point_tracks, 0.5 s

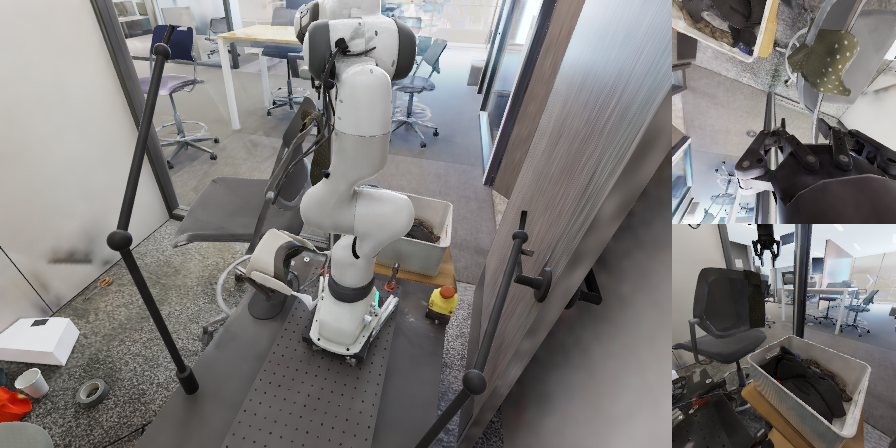R -31 -470 1230, -13 62 77, -99 0 -16, 61. Camera 926, 1 -79 -61
0: (331.5, 65.4, 1.138)
1: (338.5, 98.2, 1.237)
2: (316.8, 96.8, 1.224)

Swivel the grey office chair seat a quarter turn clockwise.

0: (321.5, 60.8, 1.208)
1: (324.2, 92.0, 1.309)
2: (306.6, 90.7, 1.284)
